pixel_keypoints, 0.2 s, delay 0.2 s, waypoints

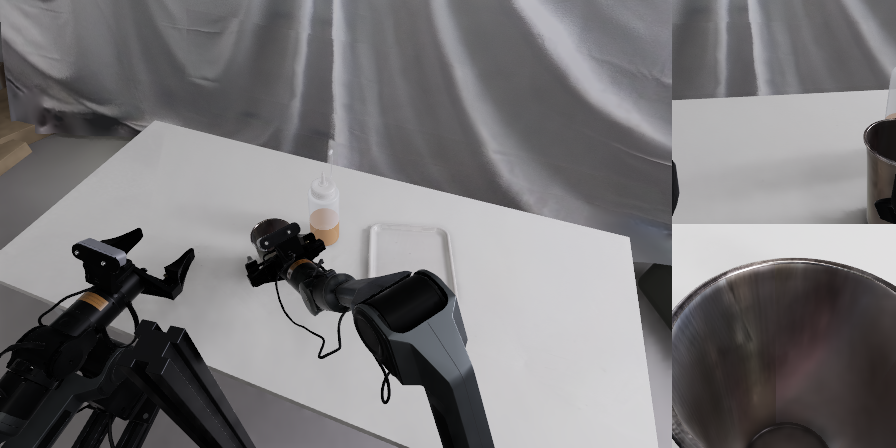R -129 55 845, -48 -26 84, 84 -42 35, 99. L -301 38 692, 35 -60 72, 93 32 -18, 99. Camera 748, 0 -67 -75

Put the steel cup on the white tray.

R460568513422549522455527504
